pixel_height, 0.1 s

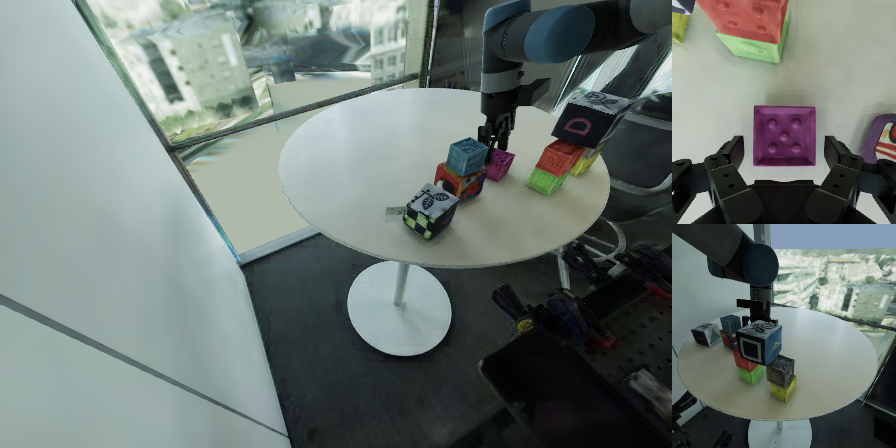R 362 402 591, 17 97 -18, -73 0 -68, 72. Camera 460, -7 72 69, 100 10 0

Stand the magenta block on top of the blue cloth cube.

R495161038499500500501
